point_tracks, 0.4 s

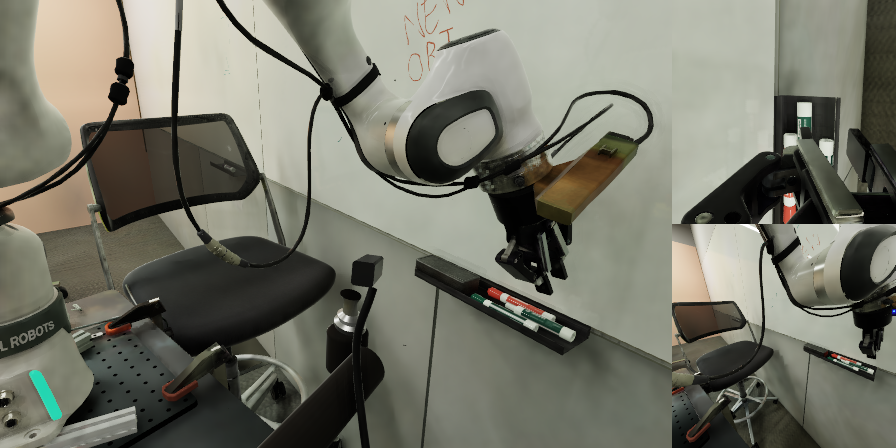R 302 77 559, 46 81 37, -75 58 -33, 32. Camera 395, 0 -94 -35
0: (526.4, 208.4, 0.515)
1: (561.0, 267.2, 0.568)
2: (539.9, 290.2, 0.551)

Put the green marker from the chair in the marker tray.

0: (527.8, 208.0, 0.515)
1: (562.3, 267.0, 0.568)
2: (541.1, 290.0, 0.550)
